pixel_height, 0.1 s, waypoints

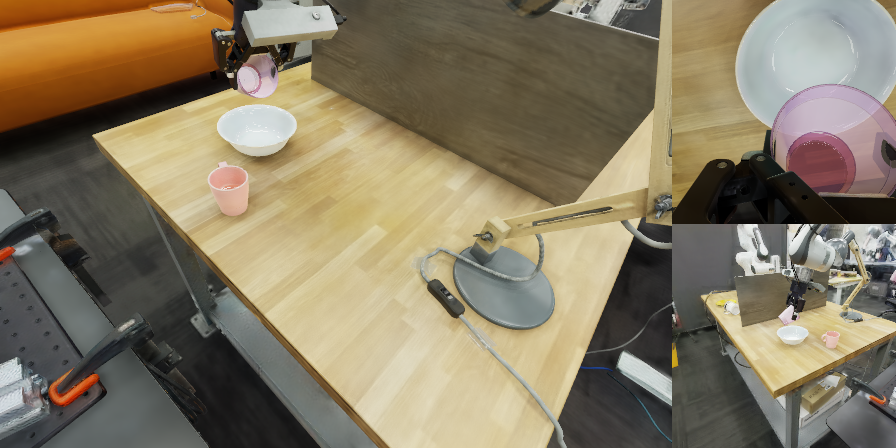R -132 288 616, -19 95 22, -83 -4 -56, 72. Camera 421, 5 74 68, 100 -7 0

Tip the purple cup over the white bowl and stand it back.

R256083132531500516460
